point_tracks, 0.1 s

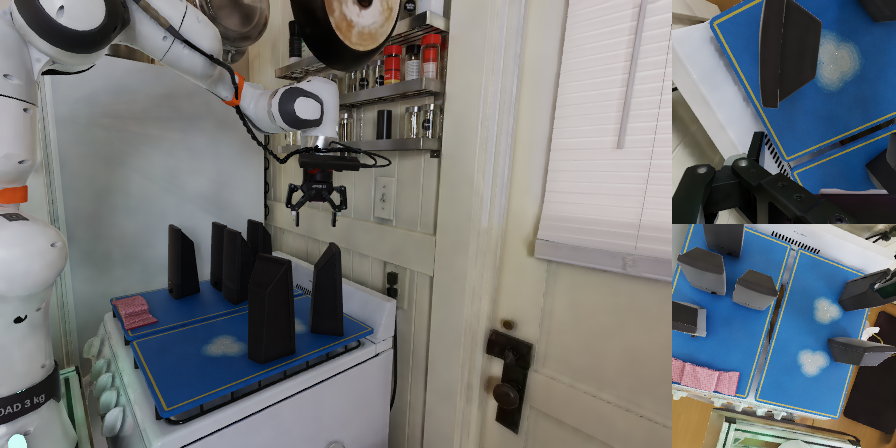R -52 7 866, -6 98 18, -97 -2 -24, 87. Camera 444, 3 -98 -17
0: (317.8, 178.5, 0.845)
1: (336.0, 227.0, 0.879)
2: (294.0, 226.3, 0.853)

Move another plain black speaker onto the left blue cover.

0: (328.4, 183.0, 0.803)
1: (349.1, 233.5, 0.833)
2: (305.0, 233.9, 0.814)
